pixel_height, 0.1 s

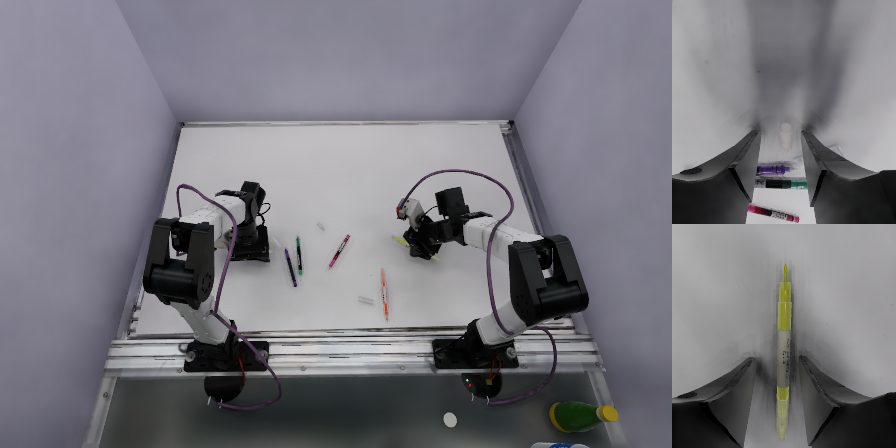R 227 933 456, -52 82 26, 49 3 87, 37. L -198 937 437, -9 100 -5, -16 3 99, 36. Camera 951, 0 87 49, 100 0 0

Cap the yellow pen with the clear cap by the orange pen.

R416247012500503498499 L264252009503500499501
